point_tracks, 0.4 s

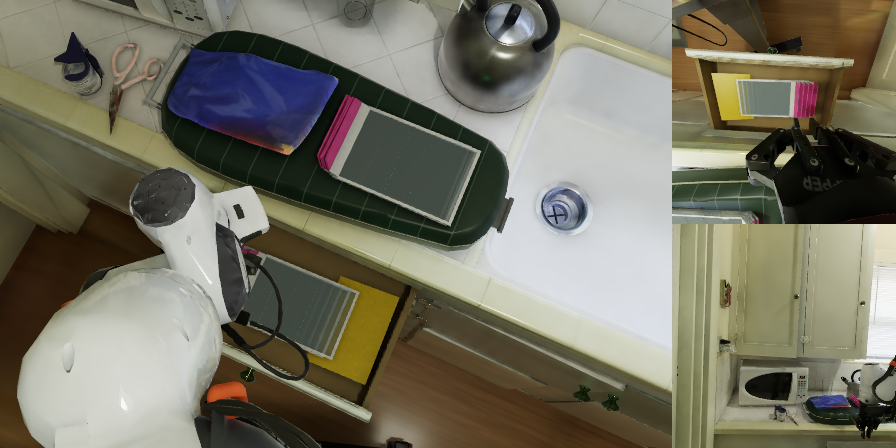R -171 60 975, 3 27 96, -93 -34 12, 25. Camera 997, 0 -28 -96
0: (210.5, 244.3, 0.860)
1: (240.5, 267.2, 0.973)
2: (214.3, 257.1, 0.978)

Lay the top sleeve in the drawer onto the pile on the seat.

0: (216.1, 255.9, 0.924)
1: (242.3, 277.0, 1.037)
2: (217.8, 267.4, 1.042)
